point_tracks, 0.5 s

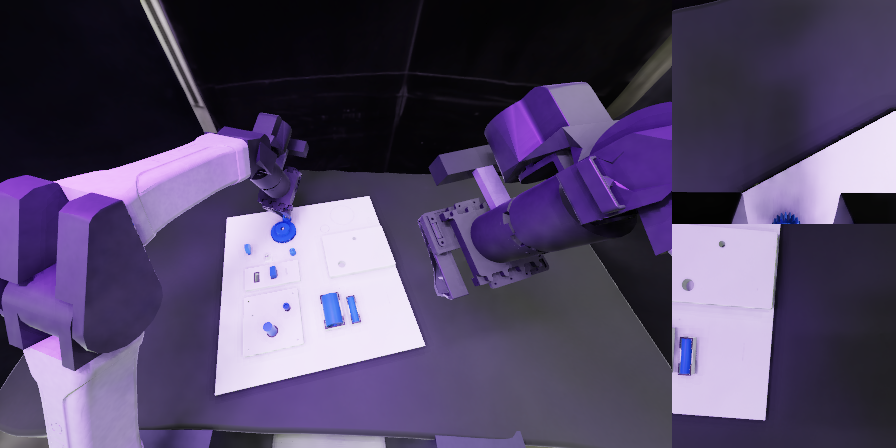R 182 84 340, -8 32 95, 96 -23 16, 74. L -127 -23 600, 12 21 97, 96 23 -16, 13. Camera 510, 0 -57 -82
0: (539.6, 272.6, 0.226)
1: (435.2, 292.5, 0.332)
2: (493.4, 274.5, 0.347)
10: (265.9, 200.4, 0.484)
11: (291.2, 216.4, 0.598)
12: (279.1, 213.5, 0.603)

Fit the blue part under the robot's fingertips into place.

0: (539.5, 272.5, 0.226)
1: (435.0, 292.4, 0.332)
2: (493.3, 274.4, 0.347)
10: (265.7, 199.9, 0.483)
11: (294.1, 216.8, 0.595)
12: (276.1, 212.4, 0.603)
